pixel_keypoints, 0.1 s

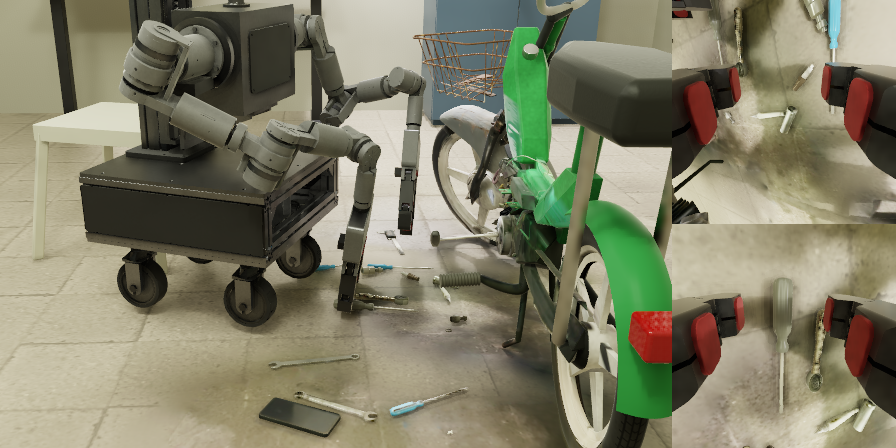R 35 187 2061, -10 79 61, 19 -58 79, 106. L 210 12 2263, -9 99 -12, 18 13 97, 106. Camera 945, 0 -94 -34

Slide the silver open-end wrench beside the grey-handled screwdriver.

R514555490504627490515586488 L572448500571510498567502502
